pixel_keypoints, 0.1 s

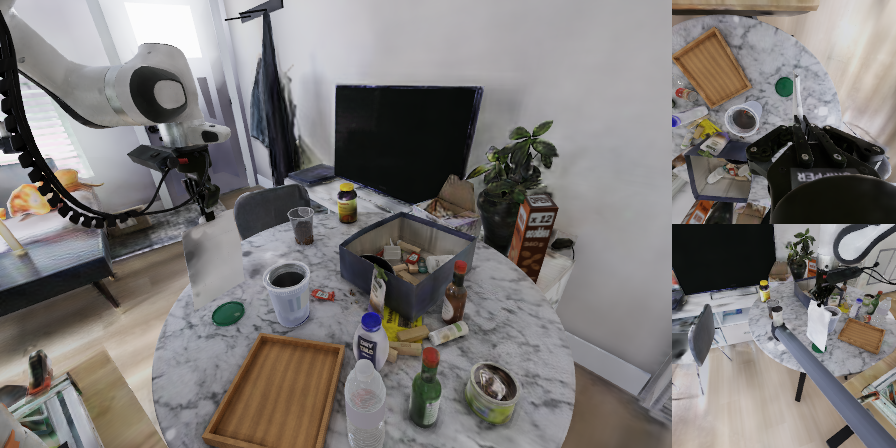R -307 -22 694, 5 88 46, -77 -26 58, 9. Camera 572, -6 -88 -48

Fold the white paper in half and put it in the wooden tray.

R337423413357503424354499422
